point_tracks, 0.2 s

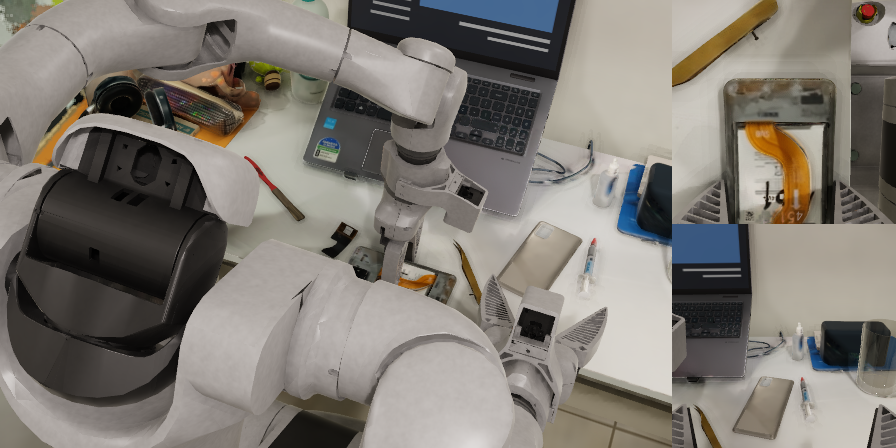R 244 89 1065, 34 -38 86, 93 27 -25, 119. L 90 70 1317, -5 68 73, -41 65 -64, 68. Camera 1009, 0 -70 -72
0: (529.3, 352.2, 0.962)
1: (487.9, 283.8, 1.083)
2: (605.7, 318.6, 1.048)
10: (408.1, 215.6, 1.229)
11: (387.3, 294.5, 1.289)
12: (409.9, 252.1, 1.345)

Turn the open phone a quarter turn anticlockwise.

10: (408.1, 215.9, 1.229)
11: (385.3, 298.5, 1.284)
12: (411.8, 248.9, 1.350)
